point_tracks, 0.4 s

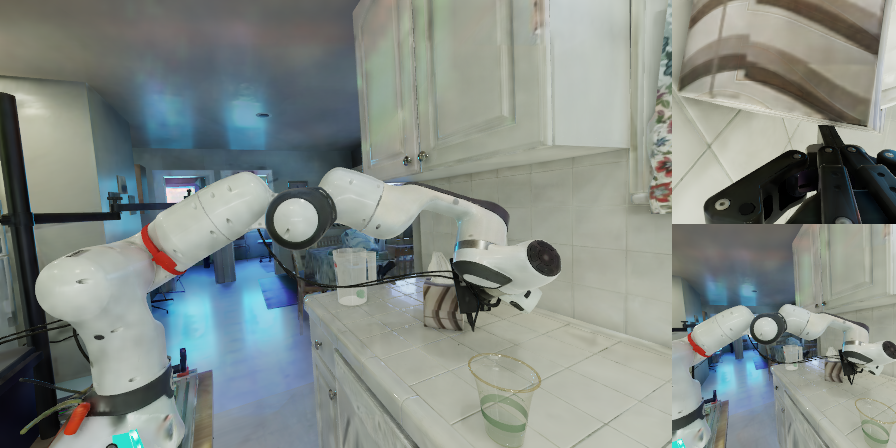R 398 207 805, 4 43 90, -1 -90 43, 0. Camera 388, -7 -100 -7
0: (487.5, 284.0, 0.696)
1: (469.6, 296.4, 0.800)
2: (468.1, 289.6, 0.809)

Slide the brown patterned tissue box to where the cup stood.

0: (482.4, 283.2, 0.709)
1: (463.1, 295.4, 0.814)
2: (461.2, 288.8, 0.822)
